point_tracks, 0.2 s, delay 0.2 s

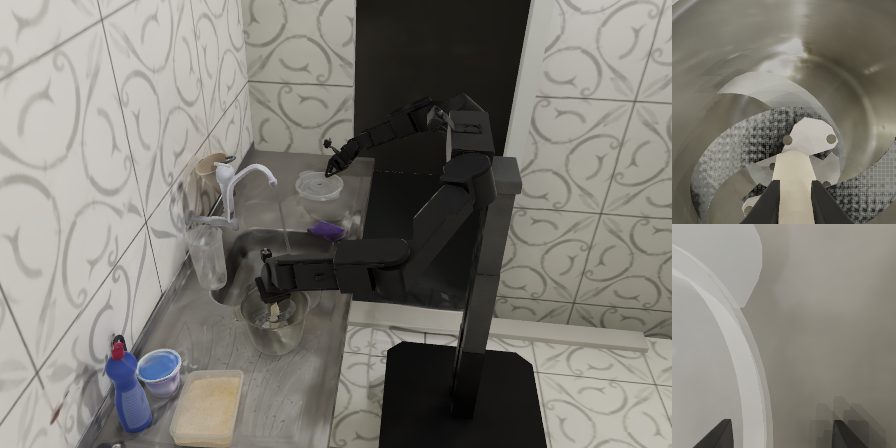R -28 -206 2438, -63 66 40, 33 -23 91, 39. L -166 206 1589, -17 58 80, 91 -21 35, 12. Camera 1226, 0 -83 -56
0: (347.9, 153.4, 2.390)
1: (326.8, 175.2, 2.411)
2: (331.7, 172.9, 2.465)
10: (278.3, 277.8, 1.493)
11: (280.0, 299.0, 1.594)
12: (268.6, 302.0, 1.583)

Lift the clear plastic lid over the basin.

0: (346.8, 153.7, 2.386)
1: (325.6, 175.6, 2.405)
2: (330.4, 173.5, 2.459)
10: (278.7, 276.2, 1.502)
11: (278.7, 297.6, 1.602)
12: (271.6, 299.5, 1.596)
